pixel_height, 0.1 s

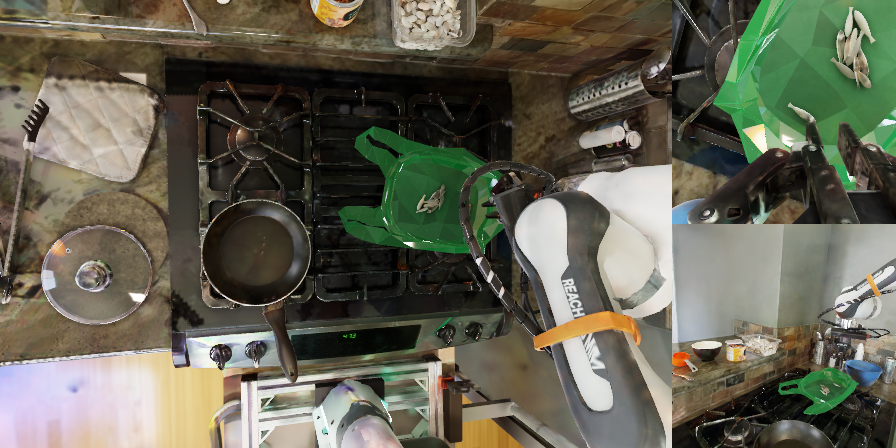R 432 601 19, -2 100 0, -40 -1 92, 20. Camera 770, 21 98 -1, 98 -21 0

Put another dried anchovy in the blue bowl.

R472213164500505498501
